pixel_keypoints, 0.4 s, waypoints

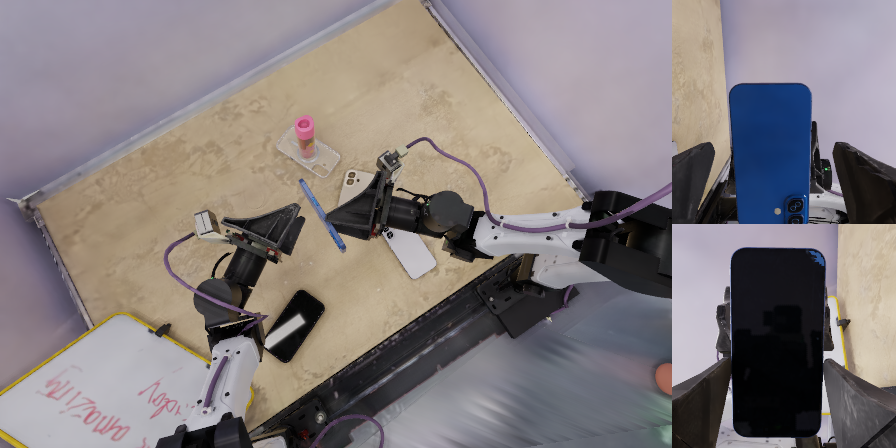R -4 -9 650, -97 -21 6, 1 20 98, 71. L -76 -15 648, 41 -89 18, 0 -20 -98, 90. Camera 837, 0 -20 -98

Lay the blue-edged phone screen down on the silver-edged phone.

R564513497498484506498498486 L446574500473469494477492503
